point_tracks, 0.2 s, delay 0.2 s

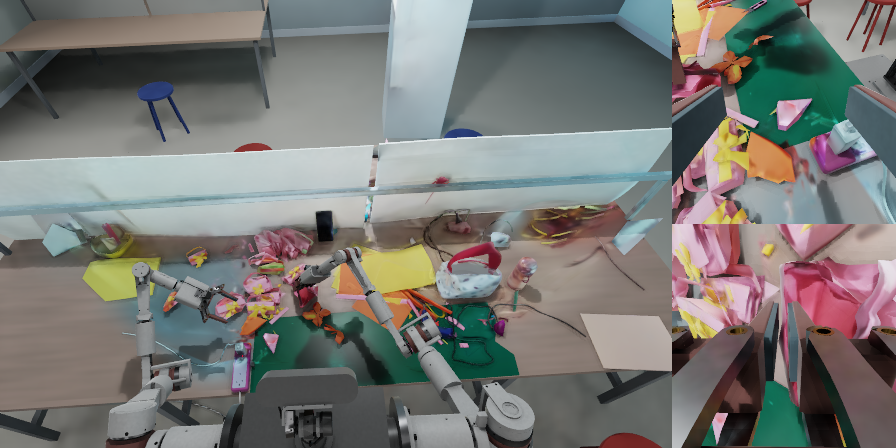R -157 259 1410, -55 46 70, 81 8 58, 6. L -363 304 1221, 84 47 26, -24 76 -61, 77. Camera 1306, -2 -65 -76
0: (311.9, 277.5, 1.326)
1: (294.3, 288.1, 1.402)
2: (300.0, 287.9, 1.417)
10: (200.0, 296.6, 1.190)
11: (226.3, 323.8, 1.192)
12: (238.0, 298.7, 1.250)

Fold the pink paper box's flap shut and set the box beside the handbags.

0: (311.9, 277.5, 1.326)
1: (292.5, 288.2, 1.397)
2: (301.7, 287.9, 1.422)
10: (200.0, 296.6, 1.190)
11: (226.3, 324.0, 1.191)
12: (238.1, 298.5, 1.250)
